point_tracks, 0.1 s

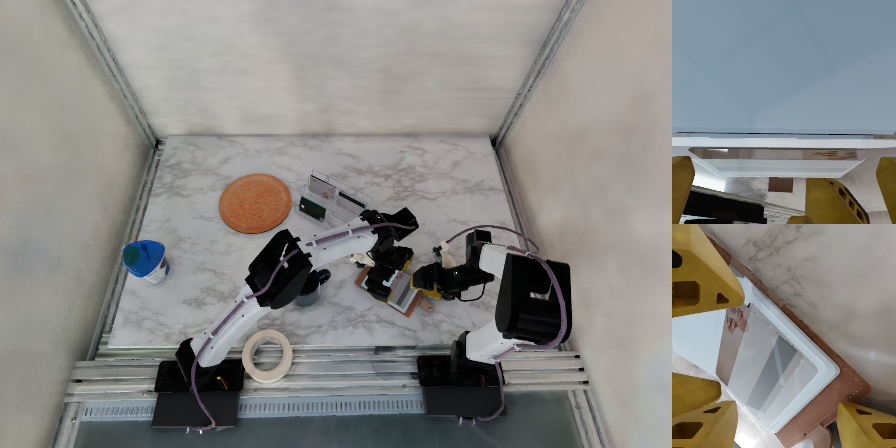R 220 169 1003, -67 33 66, 74 40 54, 49. L 160 156 1012, 35 67 66, 54 -72 44, 92. Camera 970, 2 -51 -86
0: (459.8, 277.5, 0.924)
1: (411.2, 284.1, 0.984)
2: (427.4, 292.3, 1.022)
10: (384.4, 255.2, 0.933)
11: (405.8, 266.5, 1.037)
12: (386.0, 299.8, 0.987)

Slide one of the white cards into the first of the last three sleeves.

0: (459.3, 278.0, 0.925)
1: (410.6, 285.1, 0.985)
2: (427.1, 293.1, 1.023)
10: (380.4, 252.3, 0.930)
11: (404.5, 264.8, 1.030)
12: (383.7, 298.0, 0.981)
